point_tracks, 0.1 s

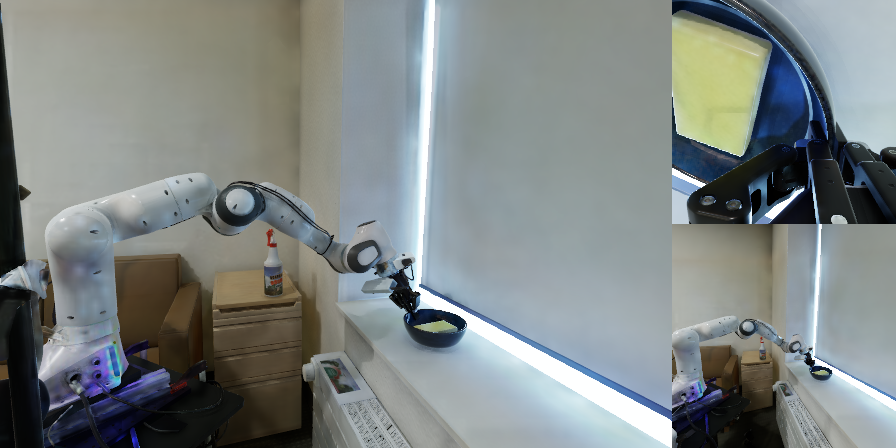R 258 301 1096, 46 88 11, -52 17 84, 9. Camera 528, 2 -99 -12
0: (398.1, 284.1, 1.083)
1: (417.5, 315.7, 1.084)
2: (411.1, 315.2, 1.109)

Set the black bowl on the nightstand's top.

0: (398.4, 272.8, 1.080)
1: (416.9, 304.3, 1.085)
2: (412.4, 304.2, 1.102)
